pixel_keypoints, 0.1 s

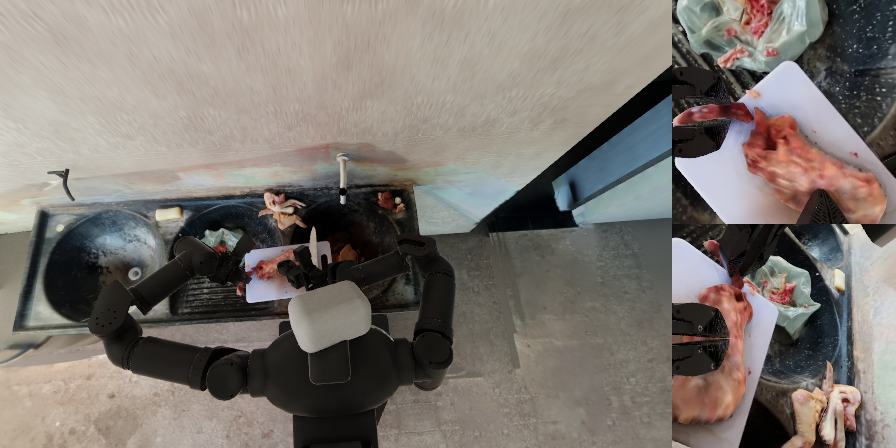R -209 152 1261, -64 -19 75, 74 -43 52, 0. L -346 201 1272, 6 26 96, 83 52 -20, 15. Camera 1285, -1 -33 -95

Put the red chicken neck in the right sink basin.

R465575507446563509450559508 L398574499412583500407578498
